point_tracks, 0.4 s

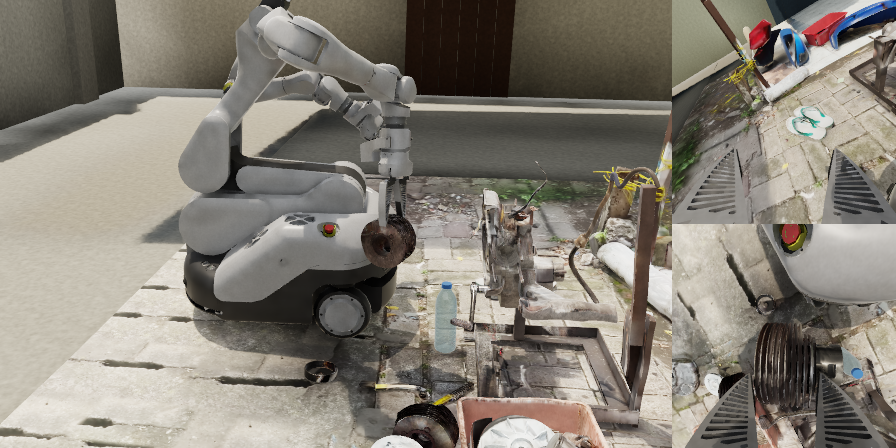R 148 -12 1851, -1 99 14, 56 -11 82, 83. L 233 -256 2424, 80 58 17, -35 68 -65, 119. Base. Camera 1056, 0 -94 -34
0: (393.4, 173.8, 1.834)
1: (382.4, 221.4, 1.809)
2: (401.6, 217.3, 1.894)
10: (376.2, 128.9, 2.403)
11: (397.5, 162.4, 2.379)
12: (409.3, 137.9, 2.469)
base: (0.000, 0.000, 0.000)

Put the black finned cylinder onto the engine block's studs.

0: (393.4, 173.9, 1.835)
1: (384.5, 220.9, 1.819)
2: (399.5, 217.8, 1.885)
10: (376.2, 128.9, 2.403)
11: (397.5, 162.4, 2.379)
12: (409.3, 137.8, 2.469)
base: (0.020, -0.002, -0.022)
